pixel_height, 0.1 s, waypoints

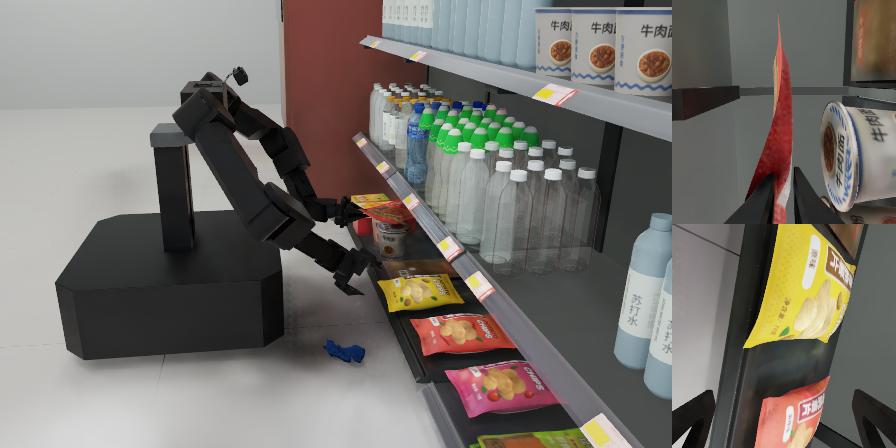R 95 725 1526, 69 62 37, 55 -78 29, 86. L 108 679 1966, 99 4 -13, -4 100 1, 11. Camera 858, 0 34 94, 100 0 0

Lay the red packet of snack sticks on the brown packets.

R369279134500500500502 L376222172501549501489
